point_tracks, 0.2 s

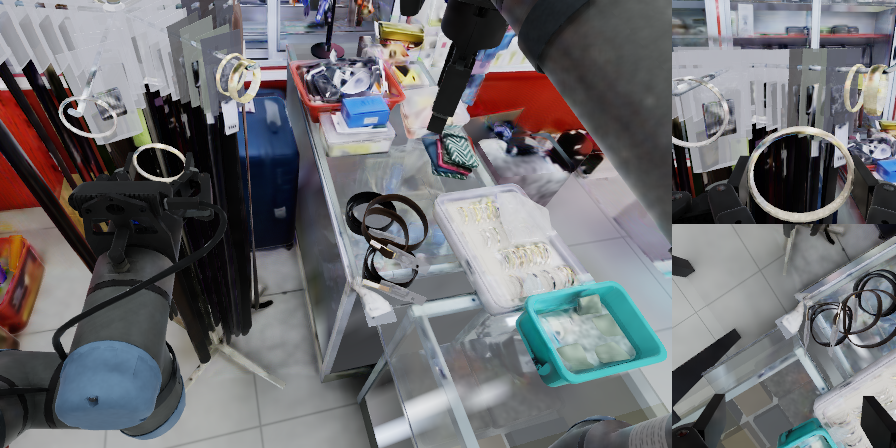R 148 -158 578, -12 61 78, 32 -72 61, 87. L -231 -84 537, -14 -75 65, 99 -3 17, 66. Camera 972, 12 -61 -79
0: (471.7, 30.4, 0.484)
1: (432.8, 135.2, 0.545)
2: (445.4, 93.4, 0.611)
10: (146.6, 229.6, 0.459)
11: (195.8, 160.8, 0.544)
12: (126.9, 161.2, 0.529)

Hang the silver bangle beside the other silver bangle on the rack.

0: (511.8, 0.0, 0.470)
1: (464.5, 110.0, 0.532)
2: (478.9, 71.4, 0.597)
10: (90.6, 213.7, 0.425)
11: (131.5, 142.4, 0.506)
12: (90.5, 143.4, 0.497)
